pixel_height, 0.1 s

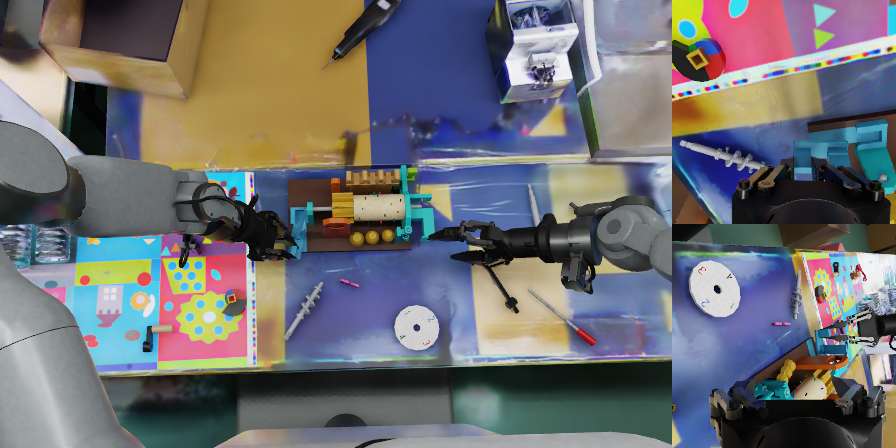R 189 997 230, -80 60 9, -57 -79 22, 88. L -80 1082 240, 48 87 -10, 17 2 99, 20. Camera 1135, 0 96 26, 100 0 0

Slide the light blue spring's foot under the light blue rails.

R444257138486512504501 L295251039500500500480
